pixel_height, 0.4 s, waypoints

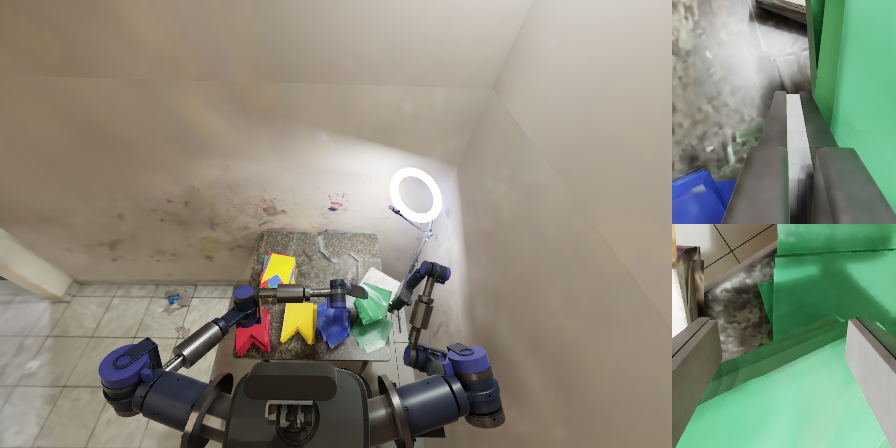R 286 1231 508, -27 96 -11, -46 -23 -86, 51. L 121 1235 569, 32 91 28, 90 -20 -38, 0. Camera 1356, 1 78 63, 100 -2 0

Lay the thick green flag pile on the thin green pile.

R392309121501497501499 L358298117500499499500
